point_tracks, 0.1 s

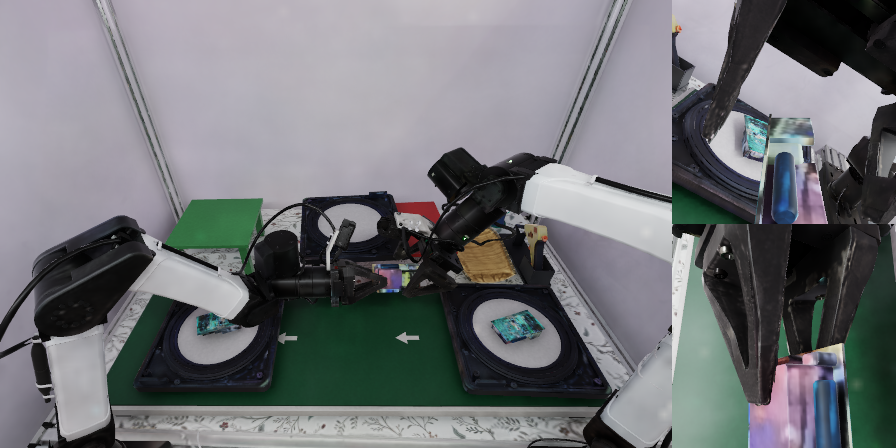R 124 85 613, -61 64 46, -2 -60 80, 88. L 78 101 622, 100 -2 3, 3 9 -100, 22. Camera 667, -2 -80 -60
0: (457.1, 229.2, 0.558)
1: (410.9, 294.7, 0.570)
2: (399.9, 251.8, 0.656)
10: (313.0, 281.7, 0.618)
11: (381.1, 282.8, 0.601)
12: (377.4, 277.0, 0.643)

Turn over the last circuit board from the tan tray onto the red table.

0: (457.5, 230.5, 0.557)
1: (411.3, 296.1, 0.569)
2: (400.2, 253.0, 0.656)
10: (312.6, 281.8, 0.617)
11: (380.3, 286.8, 0.607)
12: (377.5, 272.0, 0.635)
